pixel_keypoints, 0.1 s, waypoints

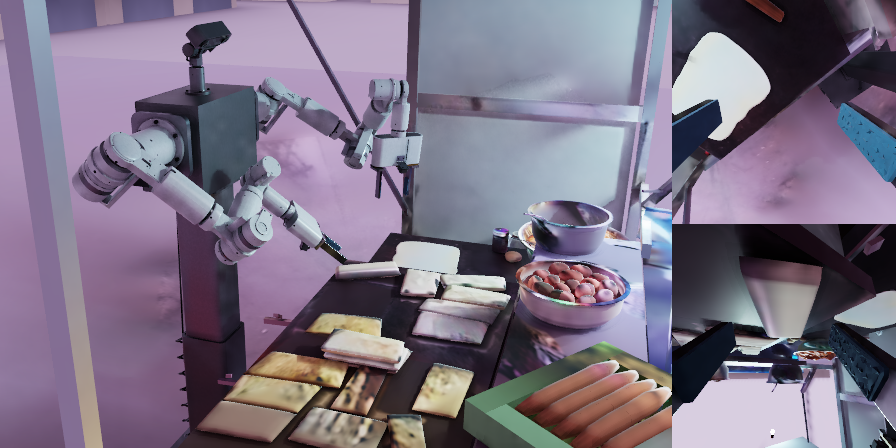R 7 80 2045, 73 59 34, -16 -34 93, 75. L 174 -98 2279, -7 93 36, -87 12 -47, 94. Camera 847, 0 -94 -34

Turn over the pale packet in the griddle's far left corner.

R466496496503543498497526494 L560397500540455500571450500
